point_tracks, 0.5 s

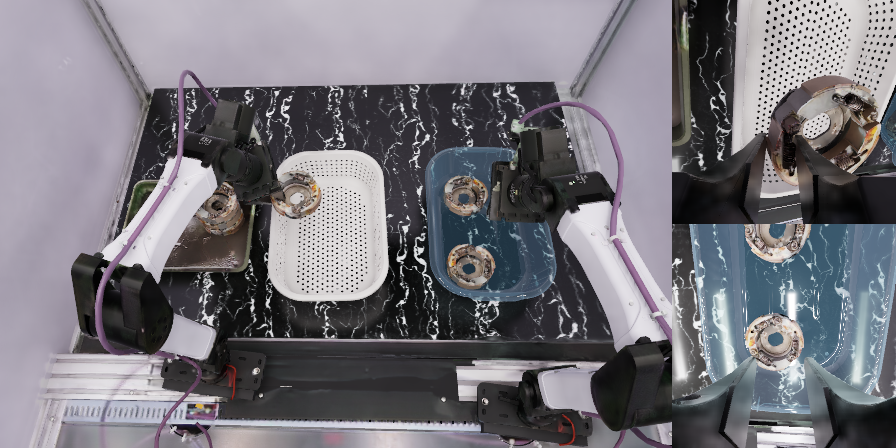R 308 -25 880, -1 -9 100, 100 4 2, 41. L -120 -57 930, 28 5 96, 91 -32 -25, 26. Camera 973, -4 -48 -88
0: (530.1, 215.2, 0.761)
1: (486.2, 209.7, 0.880)
2: (519.3, 211.0, 0.881)
10: (245.7, 186.9, 0.815)
11: (284.6, 190.5, 0.924)
12: (264.0, 198.4, 0.936)

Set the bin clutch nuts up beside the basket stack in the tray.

0: (524.2, 231.1, 0.800)
1: (484.5, 230.3, 0.920)
2: (516.5, 230.6, 0.920)
10: (204.9, 191.1, 0.810)
11: (243.7, 194.8, 0.922)
12: (235.1, 198.6, 0.927)
